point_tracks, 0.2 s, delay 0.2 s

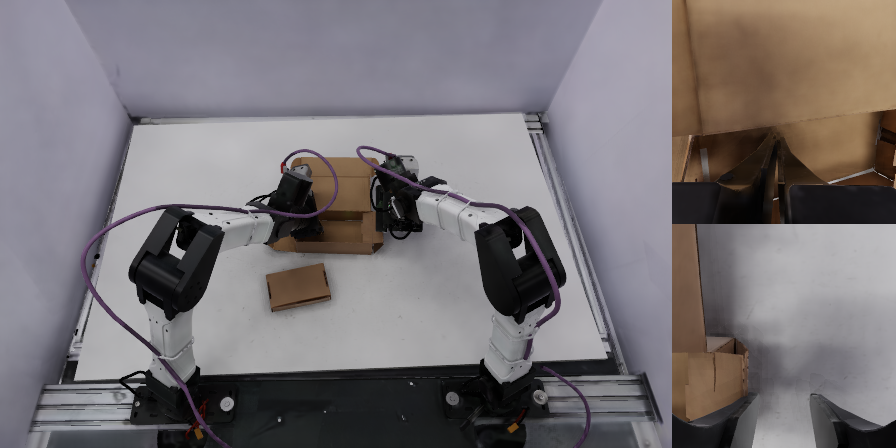R 137 5 1076, 0 5 100, 100 1 0, 41. L -41 8 1109, 35 -9 93, 91 -19 -36, 0. Camera 969, -1 -52 -85
0: (402.4, 223.7, 0.956)
1: (381.9, 225.9, 1.076)
2: (407.8, 226.2, 1.076)
10: (297.7, 232.5, 0.997)
11: (322.7, 226.5, 1.105)
12: (315.2, 228.0, 1.112)

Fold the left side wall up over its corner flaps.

0: (399.3, 221.6, 0.948)
1: (380.6, 224.2, 1.069)
2: (406.6, 224.4, 1.067)
10: (297.7, 232.5, 0.997)
11: (322.7, 226.5, 1.105)
12: (315.2, 228.1, 1.112)
